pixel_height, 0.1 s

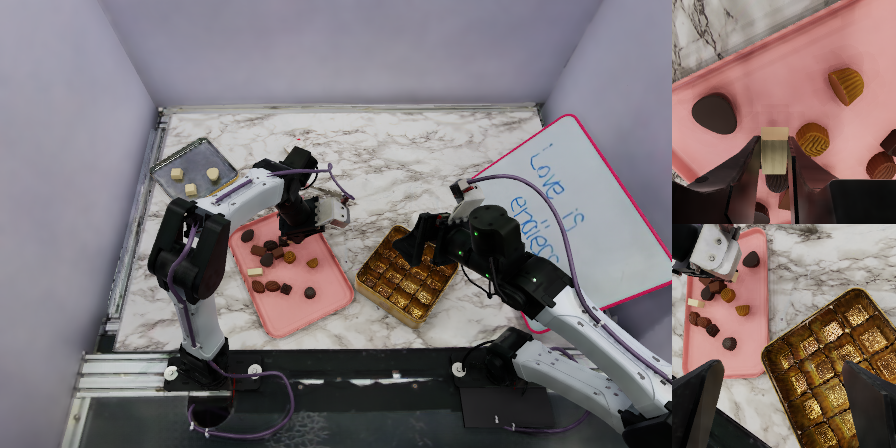R 159 744 389, -55 45 70, 82 43 37, 88. L -87 898 480, 32 95 0, 4 -2 -100, 19. Camera 953, 0 87 50, 100 0 0

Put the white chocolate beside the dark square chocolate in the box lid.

R417239209500500500500 L280209118502480494487
